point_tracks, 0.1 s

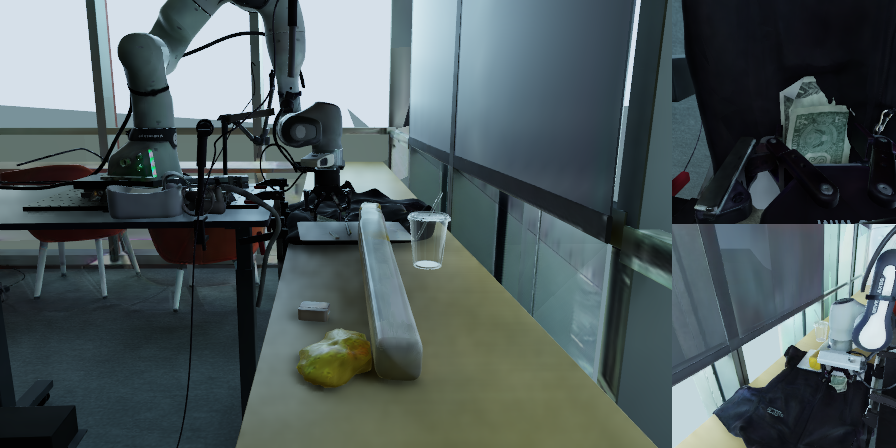R -25 -4 1621, 0 98 21, 99 -3 13, 70. Camera 365, 0 -98 -22
0: (327.3, 182.3, 1.596)
1: (312.4, 222.9, 1.616)
2: (342.5, 222.1, 1.627)

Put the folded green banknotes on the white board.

0: (326.7, 181.5, 1.601)
1: (318.4, 221.9, 1.623)
2: (335.2, 221.5, 1.629)
